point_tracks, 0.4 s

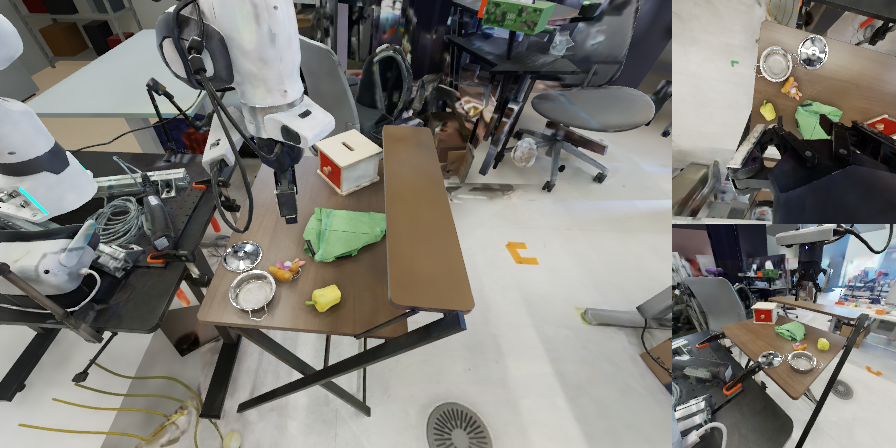R -87 -32 578, 0 69 72, -16 -71 68, 67. Camera 613, 0 -69 -72
0: (281.7, 152.8, 0.492)
1: (291.4, 223.6, 0.549)
2: (288.8, 192.6, 0.608)

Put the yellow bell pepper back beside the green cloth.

0: (282.7, 151.3, 0.491)
1: (291.6, 222.5, 0.548)
2: (289.1, 191.5, 0.607)
